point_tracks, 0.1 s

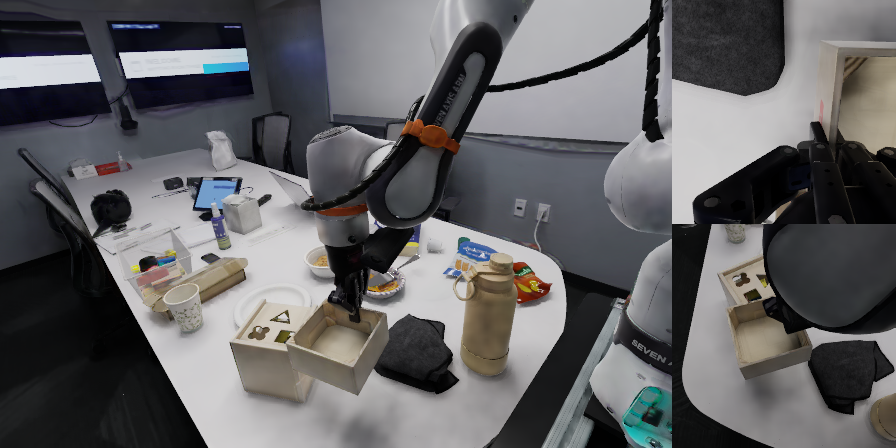R 38 175 626, 14 91 39, -49 41 -77, 6. Camera 603, -10 -90 -42
0: (348.0, 261.1, 0.579)
1: (358.7, 310.8, 0.636)
2: (352.6, 319.3, 0.616)

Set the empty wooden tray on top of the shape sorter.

0: (330.2, 237.0, 0.584)
1: (342.5, 289.2, 0.639)
2: (337.4, 295.2, 0.623)
